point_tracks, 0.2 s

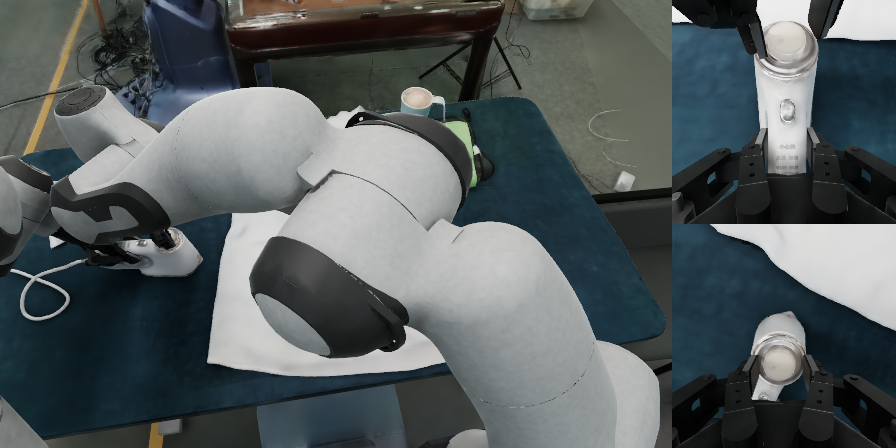R -334 17 839, 1 55 83, 45 74 -50, 40. L -414 51 877, 50 43 75, 11 83 -55, 32. Camera 833, 0 -55 -84
0: (140.9, 195.5, 0.739)
1: (160.7, 221.5, 0.854)
2: (168.5, 244.7, 0.824)
10: (76.7, 223.4, 0.787)
11: (130.9, 260.1, 0.863)
12: (134.7, 238.0, 0.892)

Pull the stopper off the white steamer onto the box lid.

0: (140.7, 195.5, 0.742)
1: (163.0, 228.8, 0.847)
2: (165.6, 236.7, 0.837)
10: (77.5, 224.3, 0.791)
11: (132.4, 253.9, 0.876)
12: (133.9, 245.3, 0.887)
